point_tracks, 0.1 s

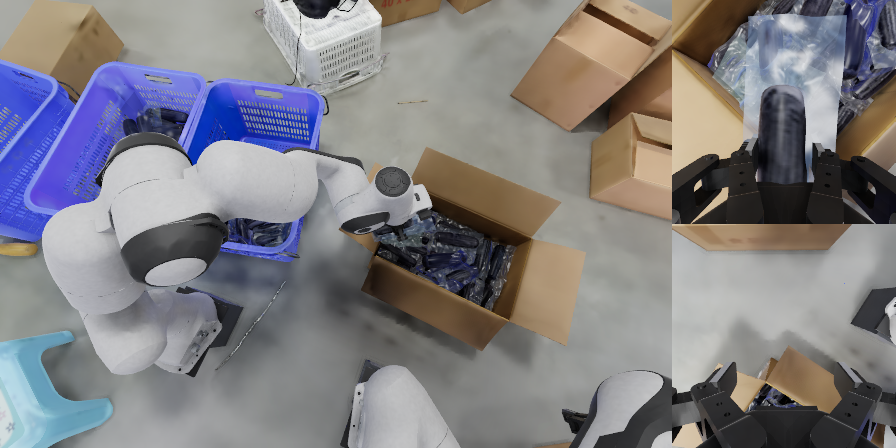R 474 350 563, 2 34 94, -99 12 -2, 85. L 179 6 912, 20 28 94, 28 90 -33, 41. Camera 1134, 0 -33 -94
0: (654.2, 432.2, 0.450)
1: (619.0, 408.8, 0.564)
2: (564.0, 416.4, 0.561)
10: (394.8, 213.5, 0.799)
11: (399.2, 235.2, 0.902)
12: (392.2, 216.8, 0.922)

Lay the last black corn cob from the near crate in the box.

0: (654.3, 432.4, 0.450)
1: (619.1, 408.8, 0.564)
2: (564.1, 416.4, 0.561)
10: (411.9, 223.4, 0.831)
11: (411.6, 236.8, 0.941)
12: (408.9, 230.8, 0.948)
